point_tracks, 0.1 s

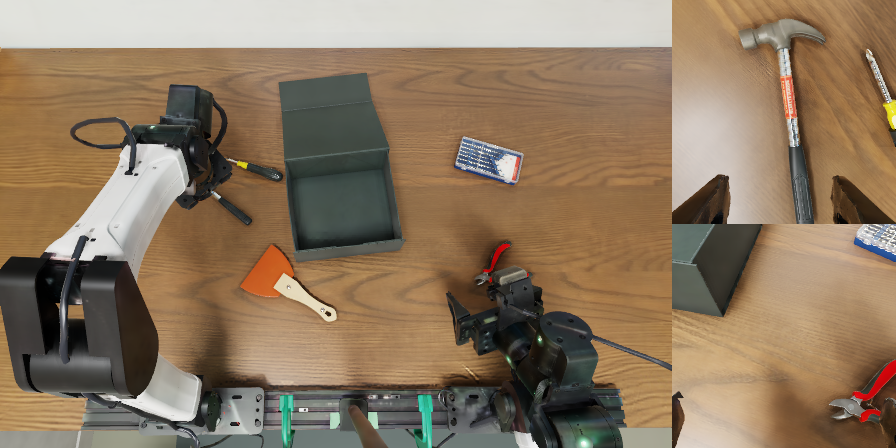R 232 110 685, -27 -54 80, 95 -30 11, 91. L -242 -72 752, -21 7 97, 73 -66 20, 43. Camera 789, 0 -33 -94
0: (524.2, 349.0, 0.589)
1: (447.2, 302.5, 0.678)
2: (508.9, 280.9, 0.691)
10: (193.2, 171.0, 0.635)
11: (215.0, 172.6, 0.758)
12: (187.2, 194.9, 0.745)

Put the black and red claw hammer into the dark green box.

10: (189.7, 159.8, 0.637)
11: (209.5, 164.1, 0.760)
12: (183.8, 187.4, 0.746)
